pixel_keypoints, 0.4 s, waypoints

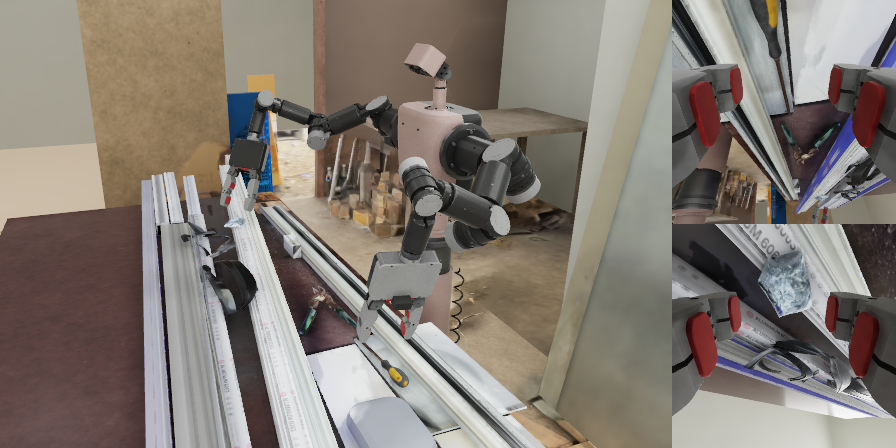R -387 -69 2359, -23 97 -8, 88 17 -45, 94. L 116 263 1470, -15 73 66, -97 1 -22, 95. Camera 866, 0 -94 -34

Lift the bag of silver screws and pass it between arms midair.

R405443497385484498411492496 L531581547503622558550643524
